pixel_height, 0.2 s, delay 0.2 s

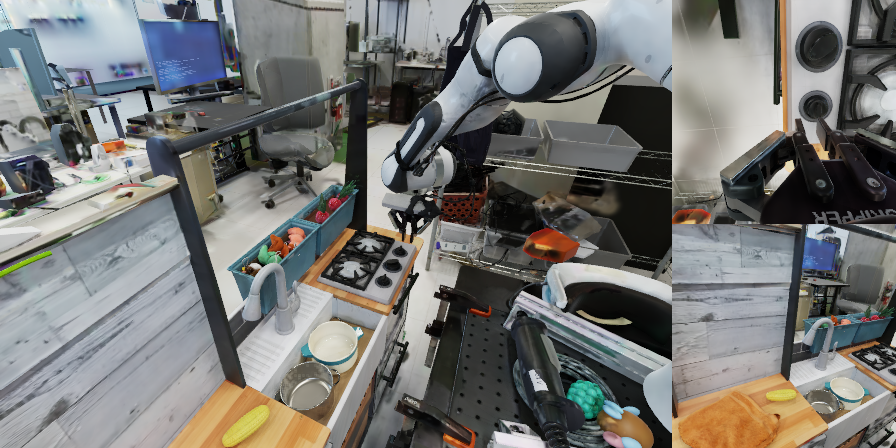R 226 573 866, 2 100 1, -89 2 45, 22. Camera 644, 0 52 86, 100 0 0

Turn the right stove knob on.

R402243052498498503499
